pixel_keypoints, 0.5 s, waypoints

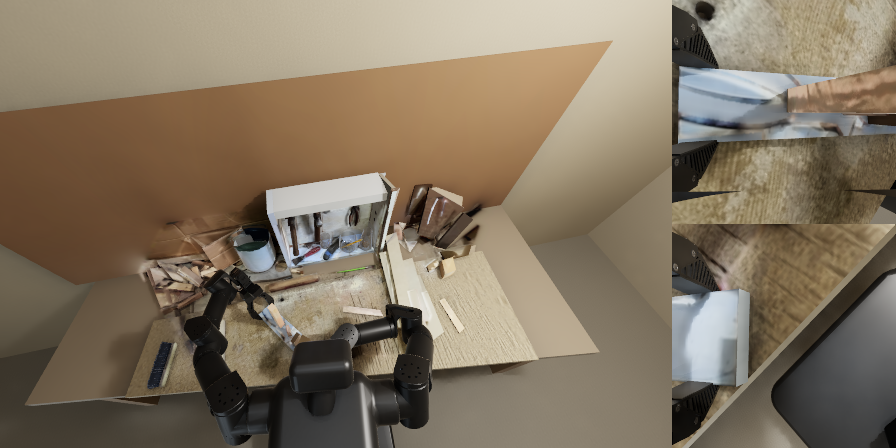R -67 609 1099, -16 50 85, -64 61 -47, 79. L -340 435 1245, 41 79 46, -64 61 -48, 67. Camera 1244, -3 -63 -77

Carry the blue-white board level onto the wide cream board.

R534687490529681483522699499 L452594483461624492468613477
